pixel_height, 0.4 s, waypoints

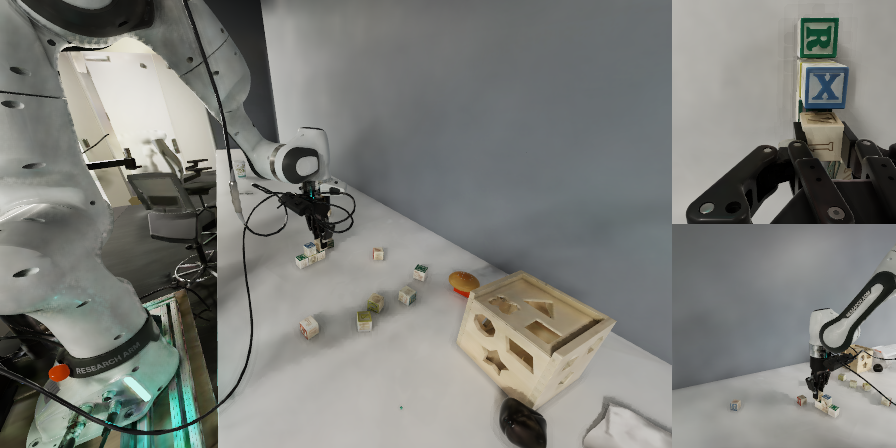R -64 396 661, 0 100 -1, -60 0 80, 30. Camera 450, -2 45 89, 100 4 0

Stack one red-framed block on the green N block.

R319244053500500500470
